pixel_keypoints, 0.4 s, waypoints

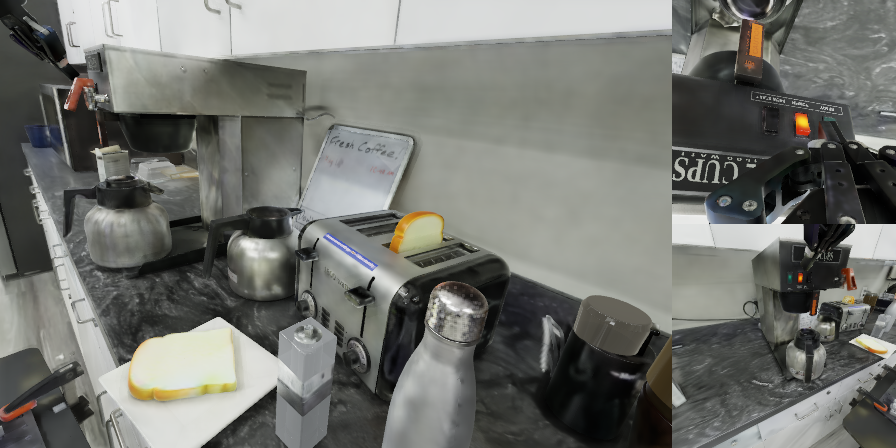R -528 -300 653, 26 55 79, -86 -24 45, 0. Camera 387, 9 -93 -35

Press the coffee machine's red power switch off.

R174193507239289506234287506
